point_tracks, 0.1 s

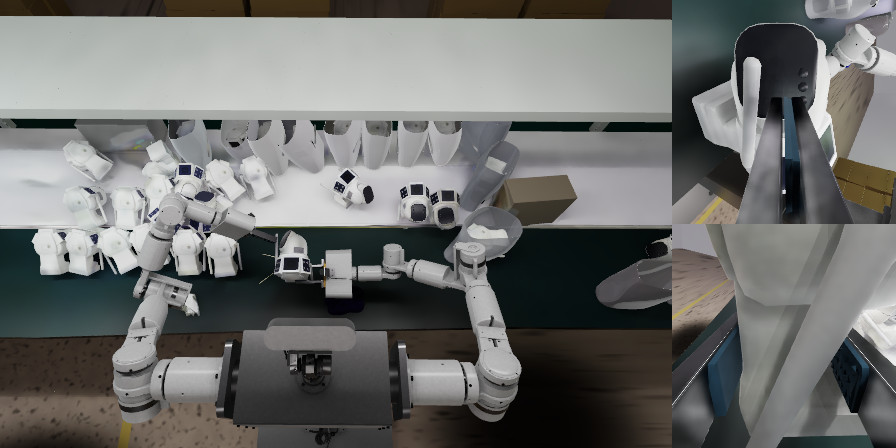R -125 172 1318, -100 2 7, 0 -96 27, 40. L -204 50 1239, 82 35 45, 54 -23 -81, 0. Camera 1406, 0 -48 -88
0: (334.4, 273.9, 1.310)
1: (299.2, 283.1, 1.310)
2: (299.6, 265.7, 1.326)
10: (237.3, 226.6, 1.184)
11: (273.6, 238.8, 1.231)
12: (271.1, 240.0, 1.247)

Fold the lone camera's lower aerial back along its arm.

0: (334.4, 273.7, 1.309)
1: (299.3, 278.3, 1.313)
2: (299.4, 270.0, 1.321)
10: (240.8, 225.6, 1.216)
11: (276.1, 237.6, 1.261)
12: (273.7, 238.8, 1.278)
